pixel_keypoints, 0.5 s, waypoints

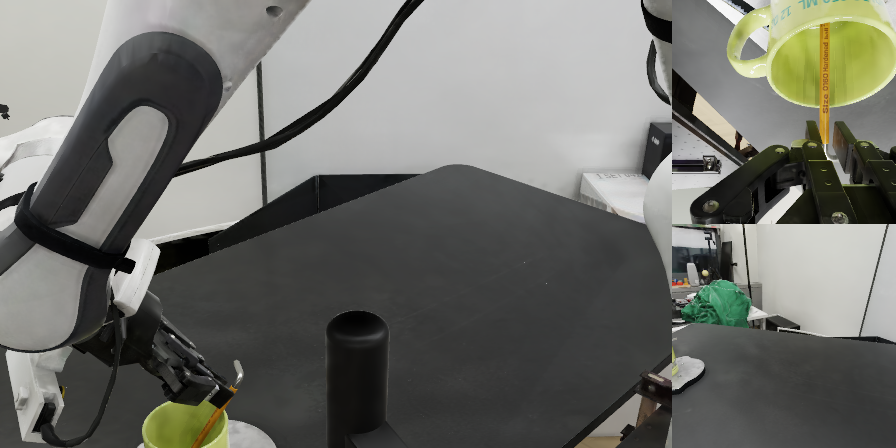R -121 166 752, 56 58 59, -44 -39 81, 17. Camera 625, 0 -90 -43

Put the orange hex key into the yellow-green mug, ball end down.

R285645486381760478365715497
